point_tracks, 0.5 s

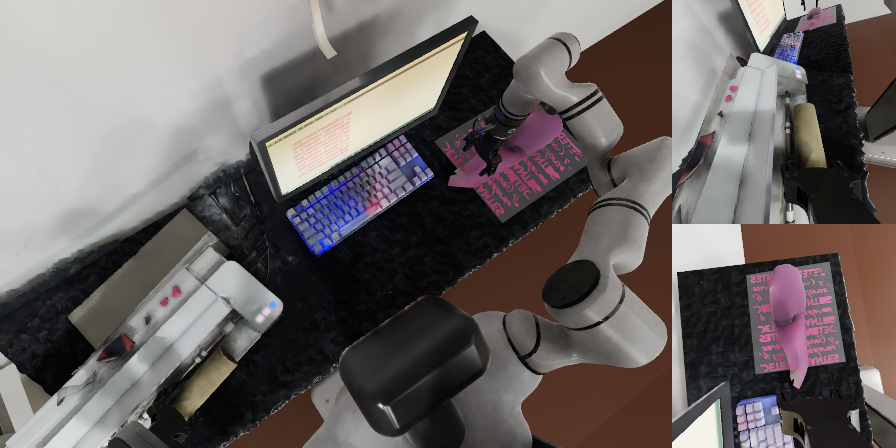R 313 -146 907, -1 30 95, 45 85 -27, 63. L -294 342 789, 17 -28 94, 72 69 8, 58. Camera 934, 0 -30 -95
0: (497.3, 130.5, 0.792)
1: (466.6, 143.7, 0.918)
2: (486.9, 174.0, 0.895)
10: (146.9, 450.8, 0.676)
11: (199.5, 413.7, 0.792)
12: (169.5, 387.5, 0.786)

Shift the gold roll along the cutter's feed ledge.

0: (497.2, 130.6, 0.793)
1: (466.3, 143.6, 0.918)
2: (486.9, 174.2, 0.896)
10: (147.6, 453.6, 0.674)
11: (199.5, 415.3, 0.791)
12: (168.6, 388.8, 0.783)
